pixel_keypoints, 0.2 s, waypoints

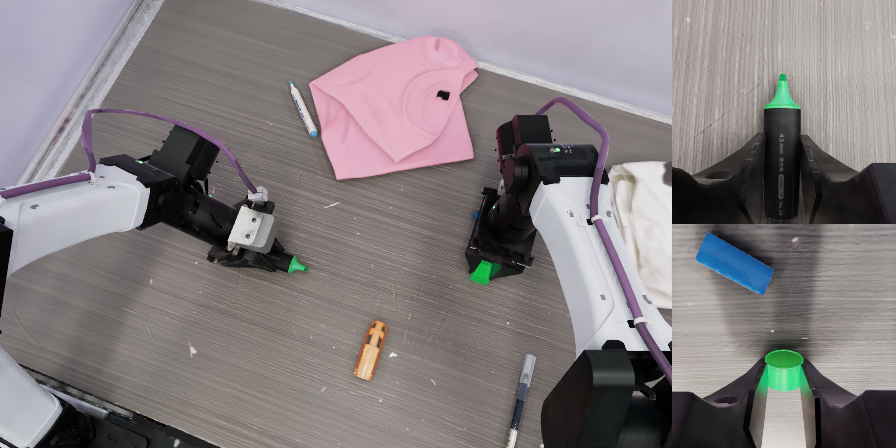R 215 61 750, 1 34 94, 94 32 -13, 25. L -90 48 751, 81 43 40, -31 89 -32, 26. Camera 740, -1 -34 -94

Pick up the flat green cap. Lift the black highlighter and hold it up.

R682532410644565423658574428 L354495407431565430436545421
